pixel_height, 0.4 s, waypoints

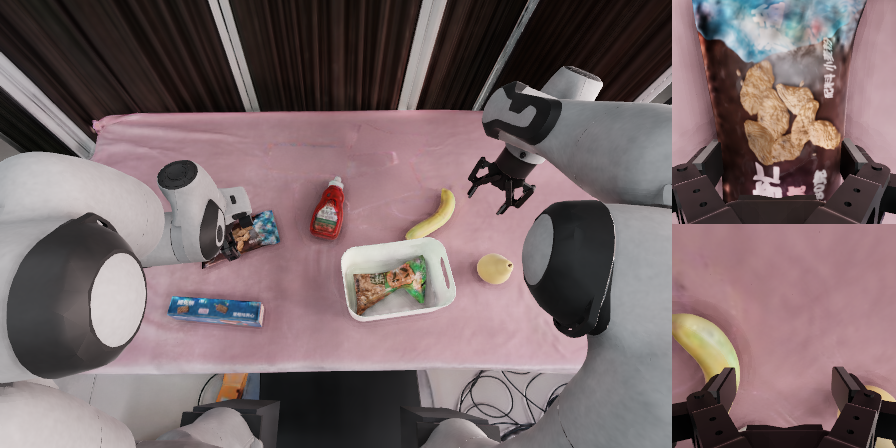R 356 787 396, -23 93 -30, 80 0 -60, 68. L -281 857 325, 0 100 0, 37 0 -93, 77. Camera 874, -1 92 39, 100 1 0

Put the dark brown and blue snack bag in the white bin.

R486202086500500500501 L235240032500502500499
